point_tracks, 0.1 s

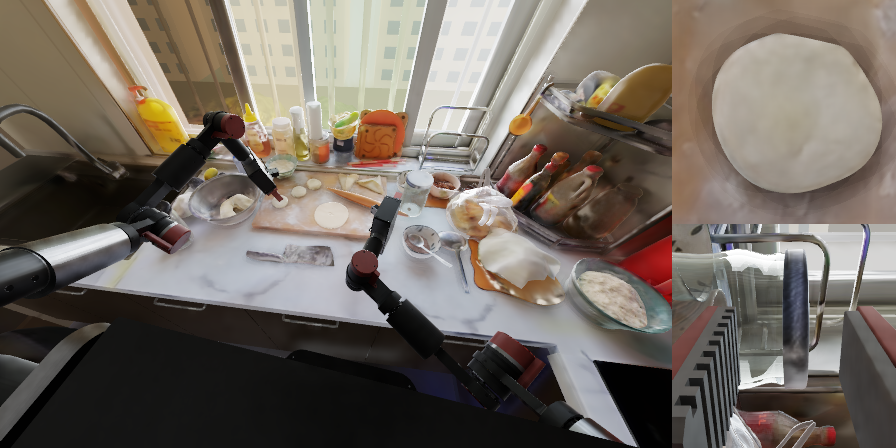R 182 -72 687, 46 -68 57, 0 -65 -76, 25. L -216 -116 817, 30 47 83, 49 67 -56, 70. Base. Head 12 50. Camera 625, -1 -64 -76
0: (383.0, 227.5, 0.618)
1: (395.3, 205.4, 0.704)
2: (398.3, 194.6, 0.670)
10: (255.5, 168.9, 0.717)
11: (279.9, 199.1, 0.792)
12: (271.3, 184.3, 0.842)
base: (0.000, 0.000, 0.000)
head: (0.207, 0.869)

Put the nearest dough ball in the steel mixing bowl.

0: (383.0, 227.5, 0.618)
1: (395.3, 205.3, 0.703)
2: (398.3, 194.6, 0.670)
10: (256.0, 169.7, 0.720)
11: (280.4, 199.6, 0.794)
12: (271.6, 184.8, 0.845)
head: (0.207, 0.868)
